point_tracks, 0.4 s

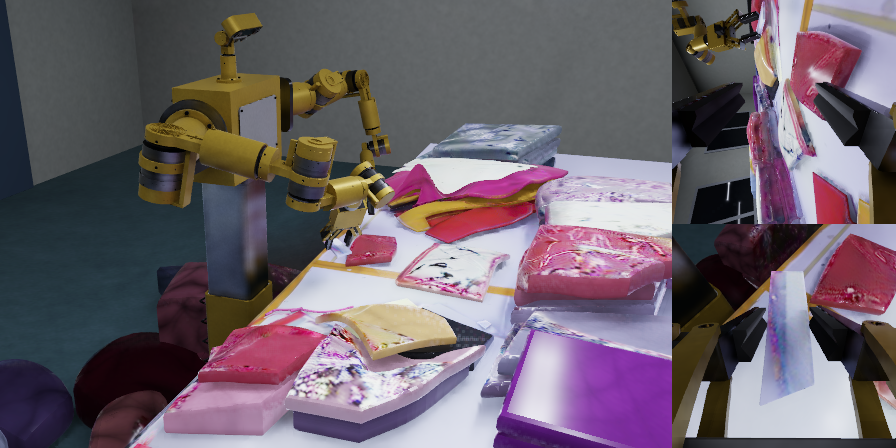R 4 57 2049, -15 49 86, 95 -15 26, 45. L 122 -71 2388, 2 56 -83, -2 83 56, 70. Camera 877, 0 -94 -34
0: (344.4, 223.5, 1.946)
1: (326.8, 245.6, 2.040)
2: (348.1, 242.0, 2.057)
10: (369.9, 184.6, 2.487)
11: (371.5, 213.9, 2.413)
12: (372.8, 191.6, 2.363)

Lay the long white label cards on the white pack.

0: (369.9, 220.2, 1.985)
1: (362.7, 241.9, 2.089)
2: (380.7, 239.6, 2.088)
10: (369.9, 184.6, 2.487)
11: (371.5, 214.0, 2.413)
12: (372.8, 191.5, 2.363)
